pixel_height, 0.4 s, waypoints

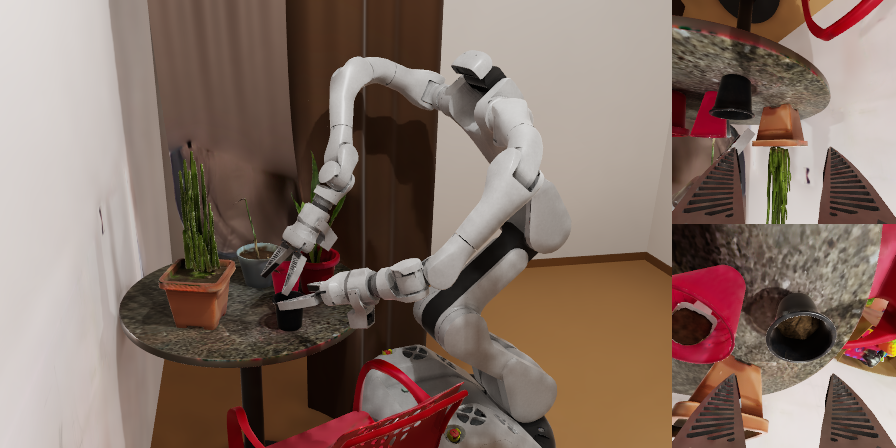R -167 761 1616, -51 80 -31, 52 0 -86, 118. L -97 724 1455, -78 36 51, -55 0 -84, 111. Camera 895, 0 34 94, 100 0 0

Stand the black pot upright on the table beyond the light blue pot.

R290282137500499499502 L297296171500500500501
